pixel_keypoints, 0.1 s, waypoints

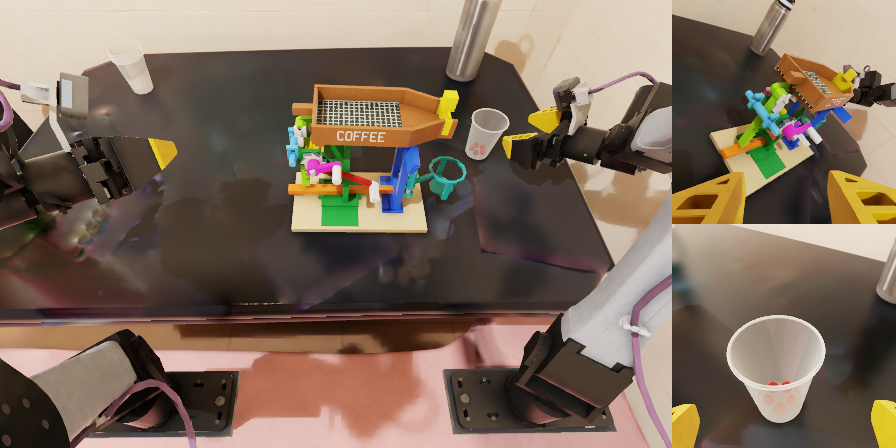R 347 -175 671, -65 -40 64, 73 -55 40, 86. L -214 -91 441, 76 -42 50, 60 16 -78, 37. Camera 547, 0 -57 -82

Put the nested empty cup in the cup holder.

R756386500669380492698339498 L213442498331389503322389495
